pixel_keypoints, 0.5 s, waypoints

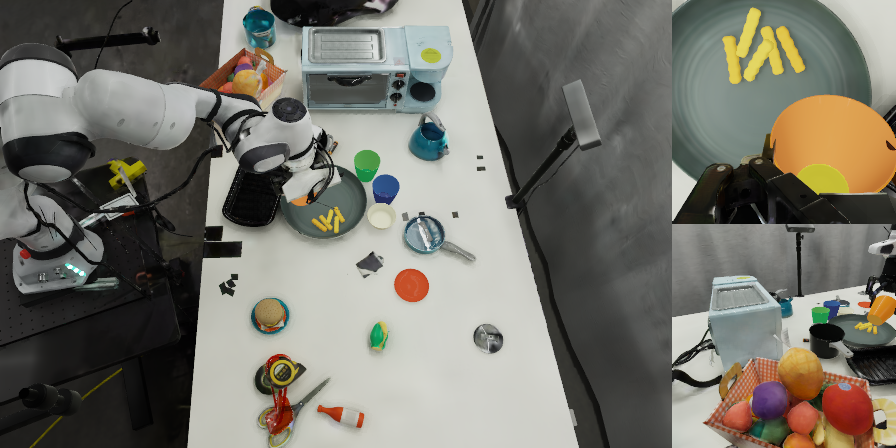R -93 -88 1259, 0 42 91, -93 34 -16, 75. Camera 1207, 1 -46 -89

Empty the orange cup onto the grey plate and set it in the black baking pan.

R432391516456441488437453491
